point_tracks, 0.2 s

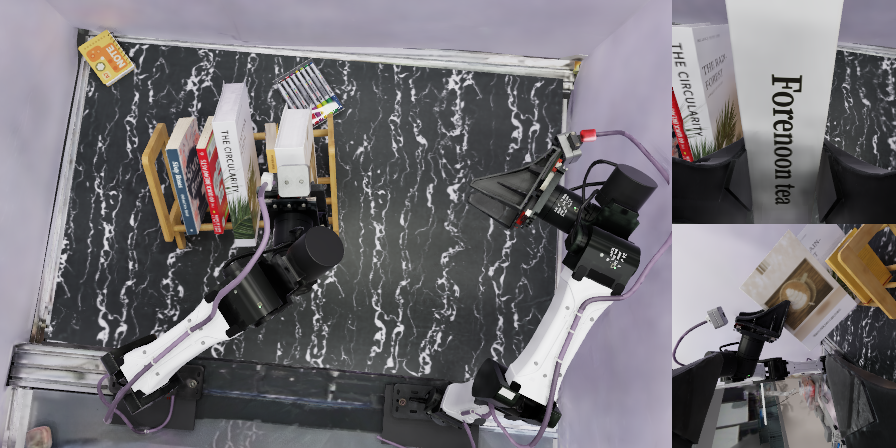R 217 -52 834, -82 -52 25, 18 18 97, 90. L -61 -61 888, -1 -86 50, 100 -4 -5, 42. Camera 1231, 0 -13 -99
0: (552.9, 231.0, 0.804)
1: (482.8, 179.9, 0.782)
2: (477.6, 197.8, 0.887)
10: (295.8, 252.6, 0.828)
11: (316.9, 185.3, 0.887)
12: (278.6, 186.9, 0.890)

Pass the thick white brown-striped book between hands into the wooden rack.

0: (553.0, 230.0, 0.806)
1: (483.0, 178.8, 0.783)
2: (477.9, 197.2, 0.890)
10: (292.8, 252.8, 0.833)
11: (302.5, 186.5, 0.894)
12: (282.9, 187.2, 0.894)
